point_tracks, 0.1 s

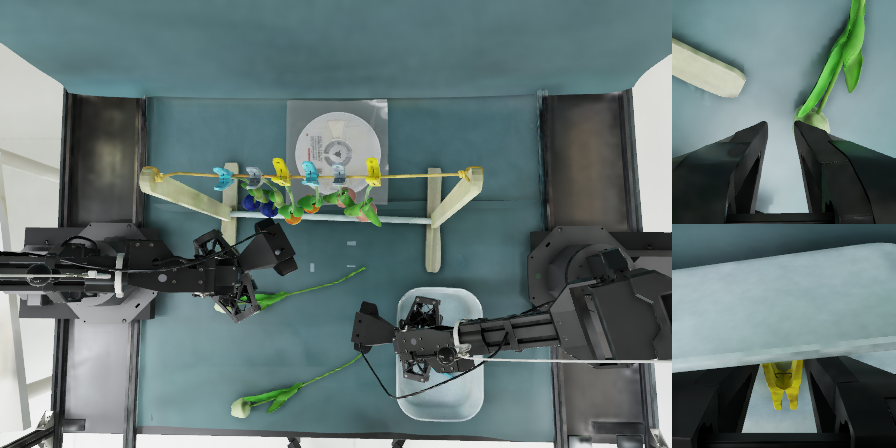R 183 218 937, 30 13 94, 17 -98 8, 21. L -174 91 831, 2 11 99, 48 87 -10, 14. Camera 975, -3 -10 -99
0: (419.5, 338.9, 0.823)
1: (425.8, 343.4, 0.935)
2: (428.9, 322.7, 0.939)
10: (220.1, 275.8, 0.712)
11: (242.4, 284.0, 0.829)
12: (233.5, 267.2, 0.833)

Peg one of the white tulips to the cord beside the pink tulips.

0: (421.2, 340.2, 0.807)
1: (427.5, 343.9, 0.919)
2: (430.5, 324.2, 0.922)
10: (220.0, 275.8, 0.712)
11: (242.4, 284.2, 0.829)
12: (233.4, 267.0, 0.833)
